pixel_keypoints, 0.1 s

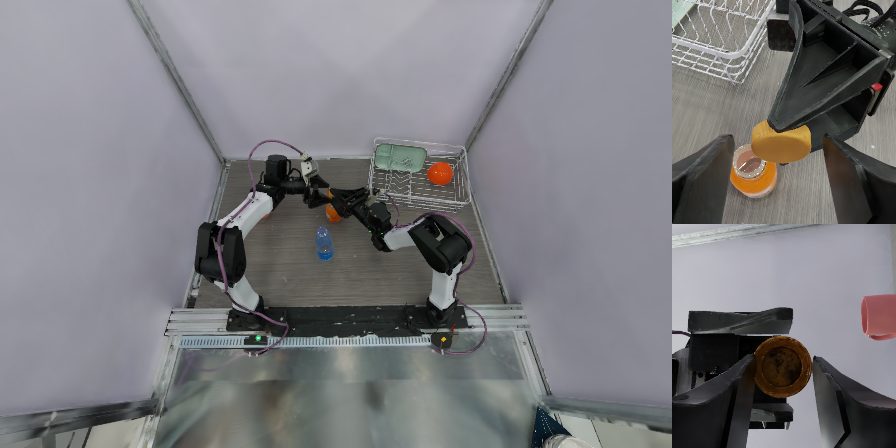R -8 -105 922, -64 -70 32, -18 54 82, 39. L -29 -111 910, 96 -5 27, 19 84 -51, 62. Camera 958, -2 -50 -87

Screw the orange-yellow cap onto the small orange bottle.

R520491500498453517497458483 L457453500494464503490441497
